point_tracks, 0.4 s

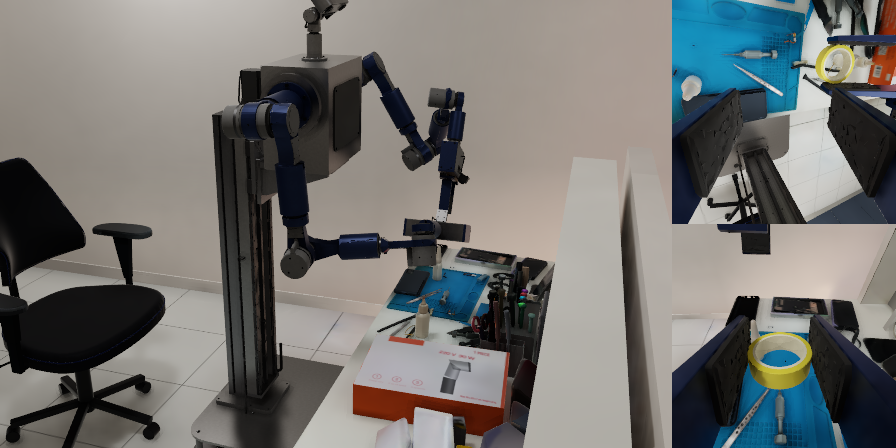R 297 23 1876, 33 4 94, 94 10 -33, 35. L 304 -45 1938, -14 99 -6, -29 -10 -95, 53. Base. Camera 876, 0 -94 -34
0: (438.0, 230.8, 1.763)
1: (436.3, 231.3, 1.885)
2: (456.7, 233.4, 1.867)
10: (451.1, 165.2, 1.945)
11: (443.6, 206.0, 1.903)
12: (447.2, 209.3, 1.973)
base: (0.000, 0.000, 0.000)

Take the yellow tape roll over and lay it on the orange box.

0: (438.9, 234.2, 1.723)
1: (455.1, 220.4, 1.825)
2: (471.7, 223.8, 1.795)
10: (451.1, 165.3, 1.945)
11: (443.6, 206.1, 1.903)
12: (447.2, 209.3, 1.972)
